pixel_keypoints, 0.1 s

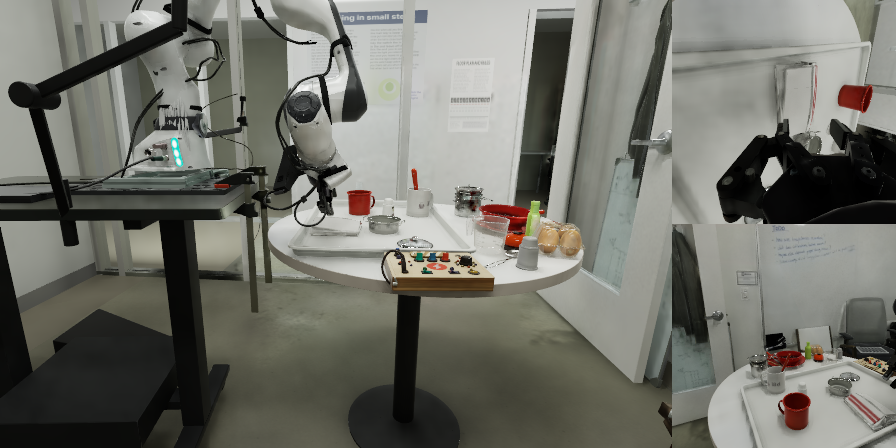R -12 -56 1004, 15 52 84, 13 -85 51, 57. Camera 293, 0 -97 -24

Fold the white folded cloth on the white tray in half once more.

R485405476490474470496426487
